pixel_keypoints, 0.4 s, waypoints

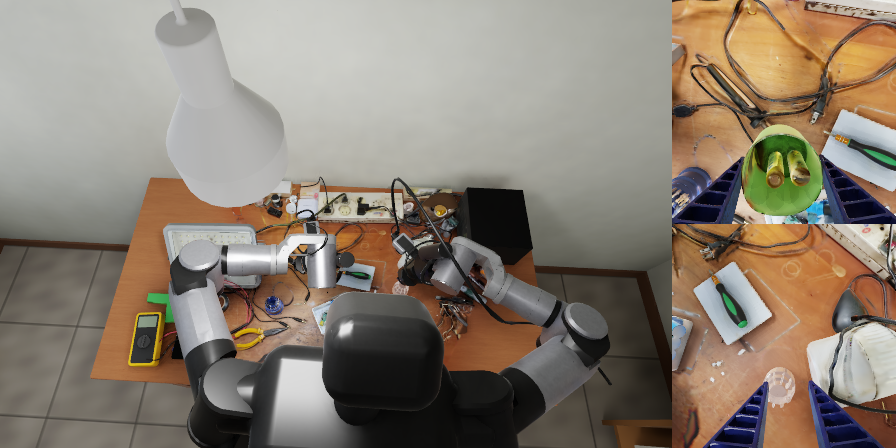R 198 130 1172, -30 9 95, 74 -60 30, 35. L -59 114 1187, -10 7 99, 98 -14 11, 62. Camera 1246, 0 -44 -90

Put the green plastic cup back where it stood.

R589567500560577499575557501 L448491534460494531436501530
